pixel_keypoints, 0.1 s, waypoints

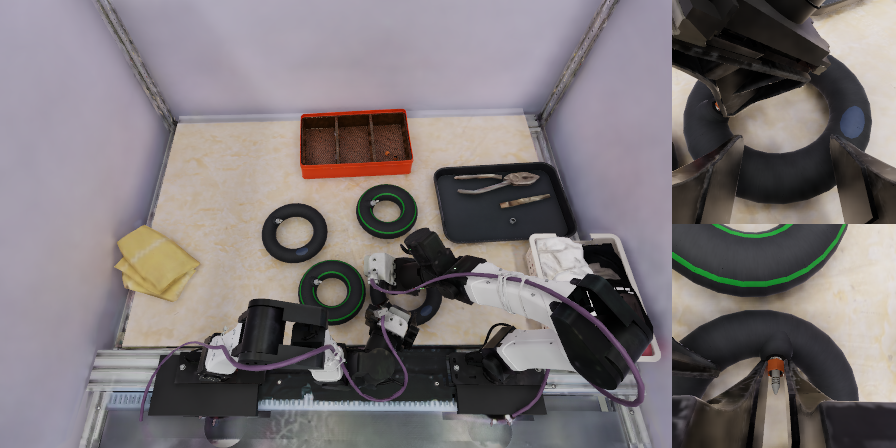R 125 142 976, -65 21 73, 4 -95 30, 12. L 147 196 943, 48 -73 49, 88 40 -27, 65. Camera 979, -4 -48 -88

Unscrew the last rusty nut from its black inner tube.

R592582496553596500552583494 L534699519571645528542621518
